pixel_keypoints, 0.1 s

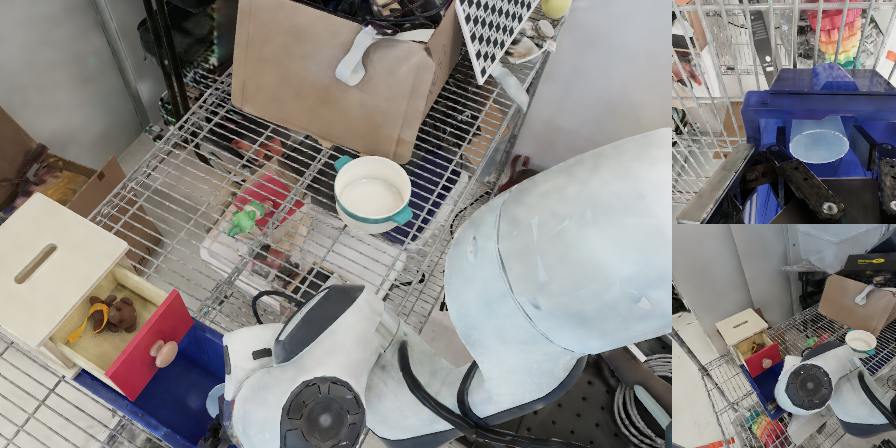R -140 235 775, -38 24 89, -51 76 -42, 60. Camera 847, 0 -54 -84

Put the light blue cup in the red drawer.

R416774500409731499376808501
